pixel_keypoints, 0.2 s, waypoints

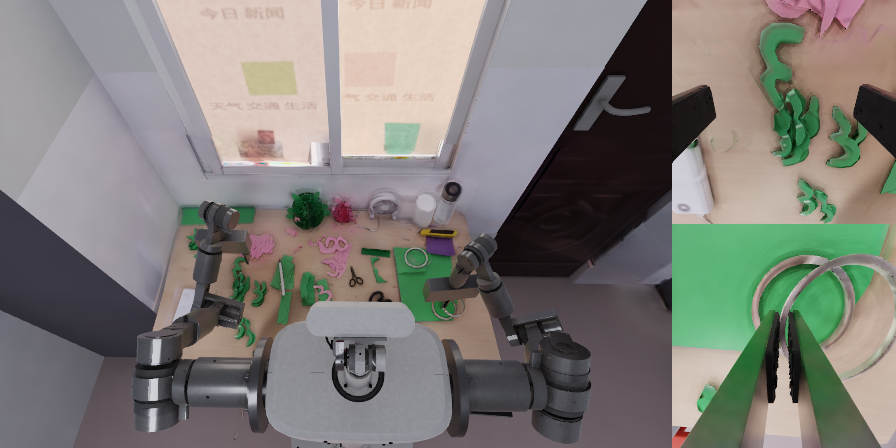R 365 274 1270, 2 55 83, 100 -9 3, 5. L -369 129 1338, 1 54 84, 100 2 -3, 94. Camera 1276, -3 -55 -84

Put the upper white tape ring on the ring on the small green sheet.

R615595491605617491609617491 L390530500414555500383554500
